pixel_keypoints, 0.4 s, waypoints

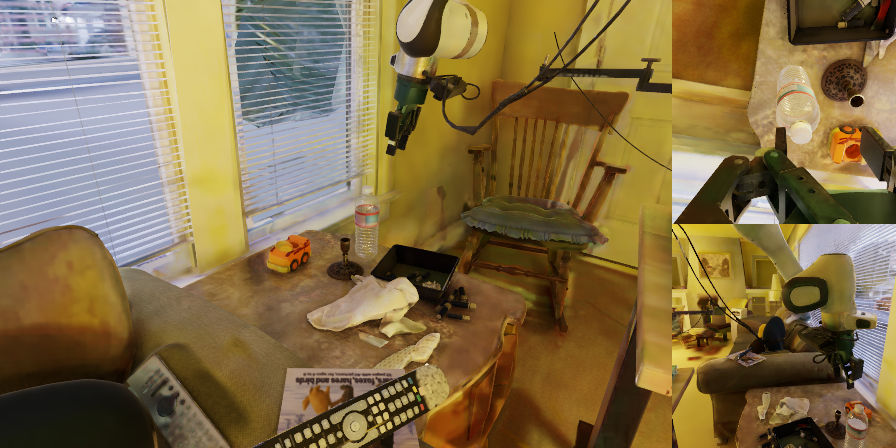R 142 -178 995, -17 86 49, -50 35 -79, 58. Camera 544, -1 -91 -40

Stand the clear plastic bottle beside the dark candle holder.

R572313502566384504552394499
